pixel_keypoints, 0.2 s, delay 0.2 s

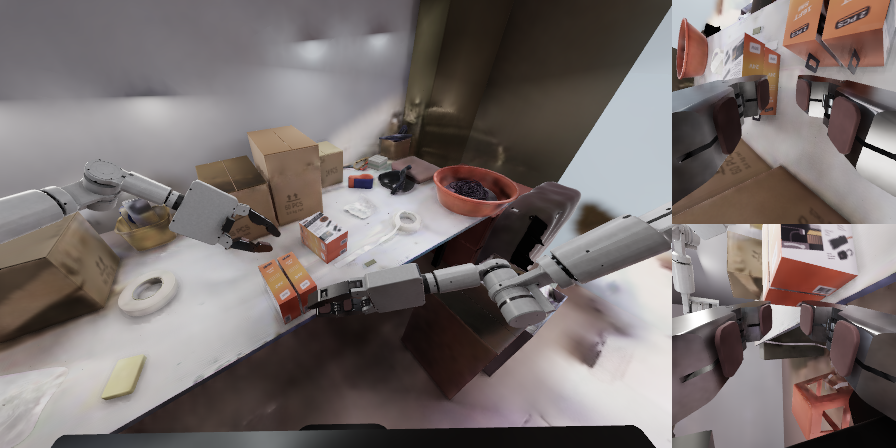R -57 220 611, -95 26 20, 32 66 67, 45. L -214 58 771, 75 40 52, -48 88 2, 45. Base. Camera 639, -2 -79 -62

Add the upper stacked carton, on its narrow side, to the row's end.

R526598494479607509489618503 L405502513436532514443511514 B500500500
